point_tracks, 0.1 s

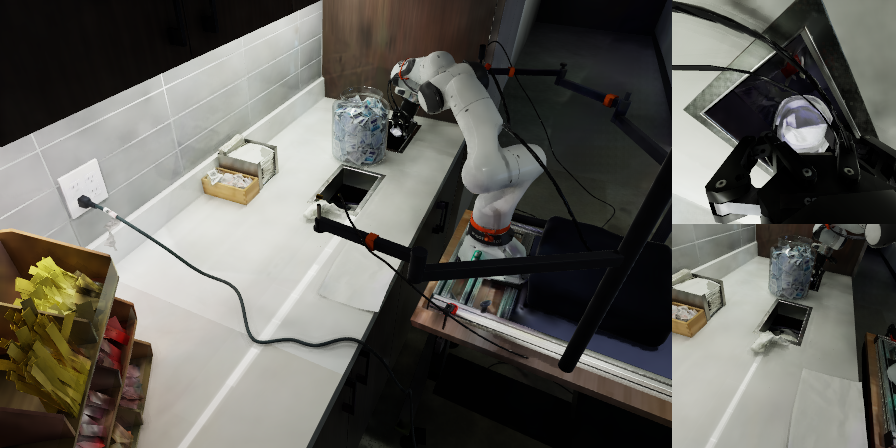R 271 -397 2025, -32 75 58, 47 65 -59, 66. Camera 928, 2 -79 -62
0: (408.6, 109.6, 1.955)
1: (392.2, 128.8, 2.050)
2: (402.9, 139.3, 1.999)

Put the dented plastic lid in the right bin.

0: (407.4, 111.3, 1.964)
1: (393.4, 132.7, 2.047)
2: (399.1, 138.3, 2.020)
